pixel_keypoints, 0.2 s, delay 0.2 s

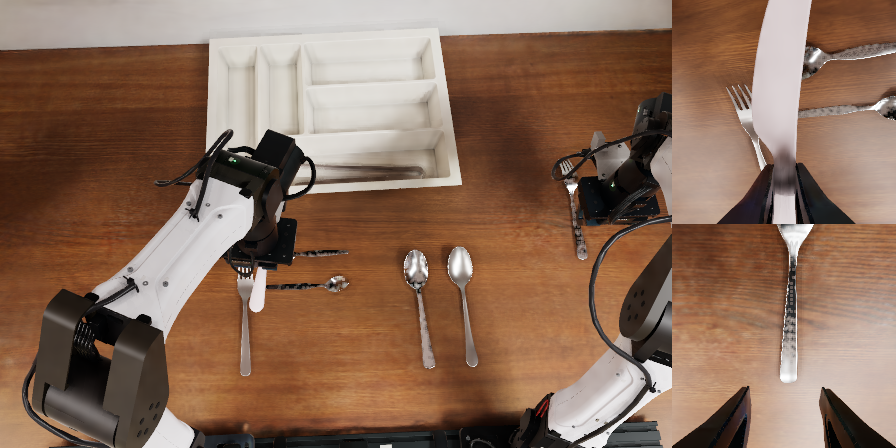R 411 -9 884, 1 36 93, 100 -5 0, 40. L -109 53 829, -4 40 92, 99 11 -1, 13. Camera 898, 0 -37 -93

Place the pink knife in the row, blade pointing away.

R791442509735493507775491508 L472530471481572477468570477
